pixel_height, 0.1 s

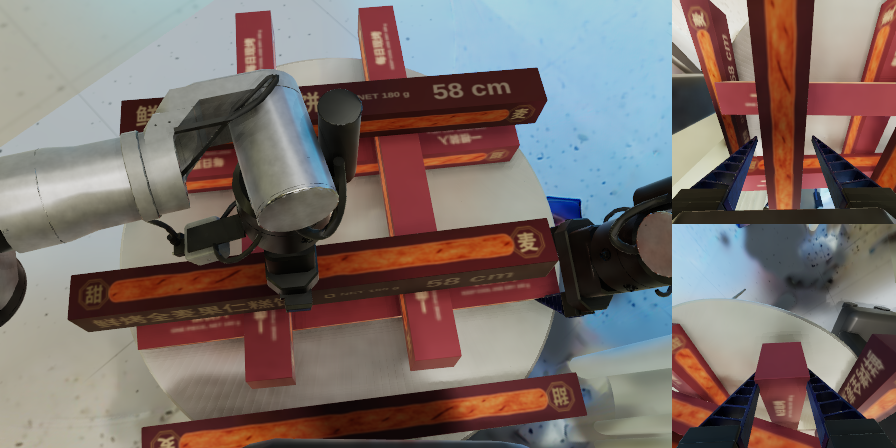R 311 833 235, -21 97 13, 13 16 -98, 56. L -35 708 209, -4 100 -7, -11 7 99, 81. Camera 901, 2 93 36, 100 -2 0

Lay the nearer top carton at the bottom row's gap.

R538278068500500500494 L298273186500501500501
